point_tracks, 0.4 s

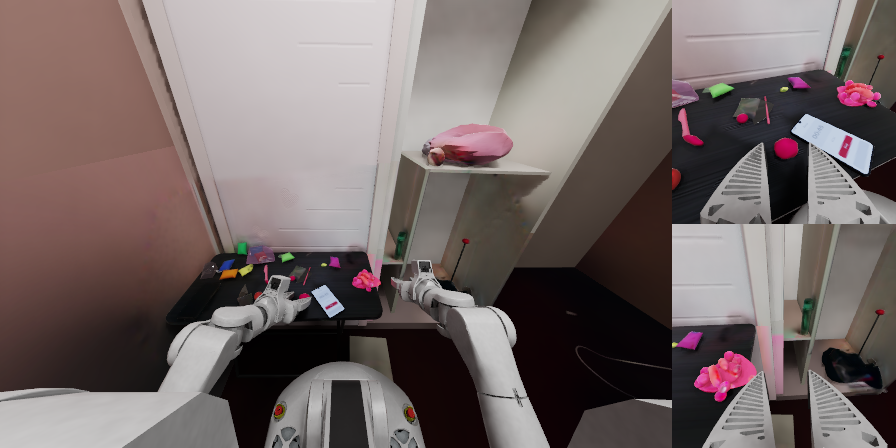R 252 215 737, 1 9 100, 100 1 -1, 59. L -131 270 709, 26 16 95, 94 16 -29, 61. Base. Camera 633, 0 -87 -50
0: (414.5, 287.9, 0.617)
1: (391.8, 280.2, 0.737)
2: (412.7, 280.6, 0.736)
10: (283.2, 305.4, 0.595)
11: (310.3, 300.7, 0.698)
12: (290.6, 294.6, 0.721)
base: (0.000, 0.000, 0.000)

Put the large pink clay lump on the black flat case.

0: (414.5, 287.9, 0.617)
1: (391.7, 280.2, 0.737)
2: (412.7, 280.6, 0.736)
10: (283.6, 304.4, 0.600)
11: (311.0, 300.3, 0.701)
12: (291.2, 293.8, 0.726)
